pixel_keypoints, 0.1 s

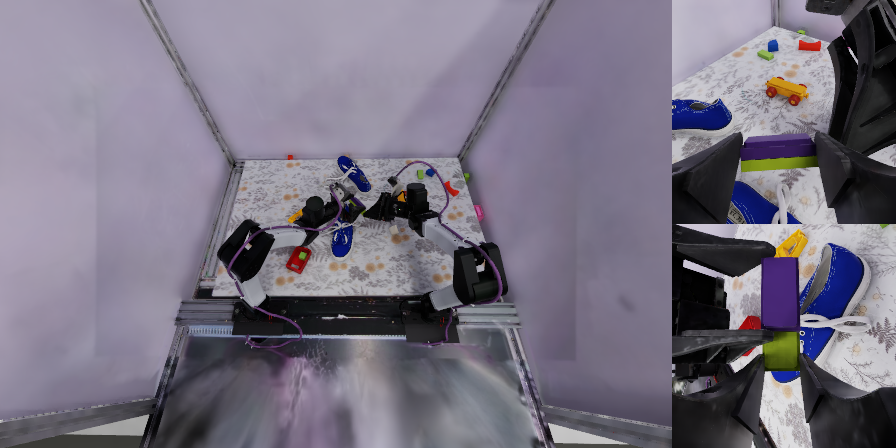R 121 -39 931, -81 -20 56, 57 0 82, 31. L 77 -84 934, 83 -49 27, 56 71 -44, 63. Camera 953, -2 -50 -87

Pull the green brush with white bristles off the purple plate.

R561495502530486516532486489 L494490500524472510517461491
